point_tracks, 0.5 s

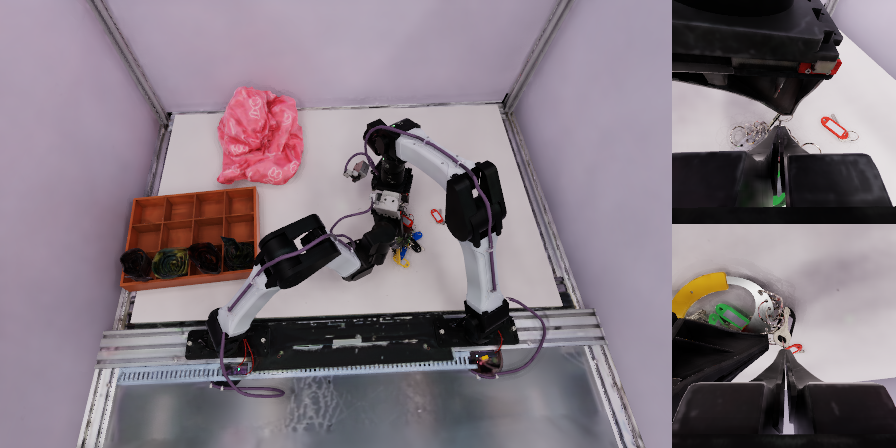R 187 -71 1031, 9 47 88, 29 -85 43, 2. L 178 -43 1027, 42 -77 49, 88 22 -41, 2. Camera 947, 0 -47 -89
0: (406.9, 172.8, 0.925)
1: (402.6, 201.9, 1.026)
2: (404.4, 195.2, 1.035)
10: (385.0, 243.0, 0.969)
11: (404.1, 209.4, 1.023)
12: (396.5, 207.8, 1.032)

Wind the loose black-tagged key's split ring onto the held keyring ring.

0: (405.3, 175.7, 0.936)
1: (402.0, 204.6, 1.036)
2: (403.6, 198.7, 1.045)
10: (384.1, 241.1, 0.969)
11: (400.3, 207.5, 1.029)
12: (393.3, 205.5, 1.033)
